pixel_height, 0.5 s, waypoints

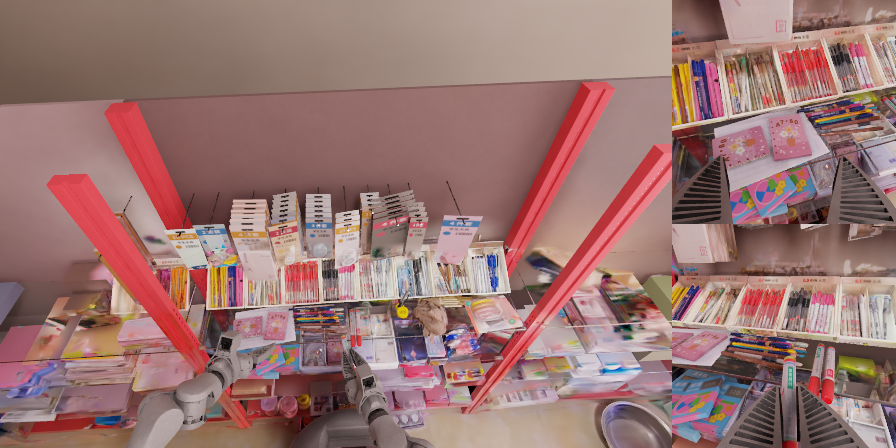R 15 1111 485, -29 41 87, 95 1 31, 16. L -278 1044 498, 16 67 72, 98 0 -22, 118. Camera 1421, -2 72 69, 100 2 0

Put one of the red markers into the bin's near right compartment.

R345371219512501503485 L254342377500500500501
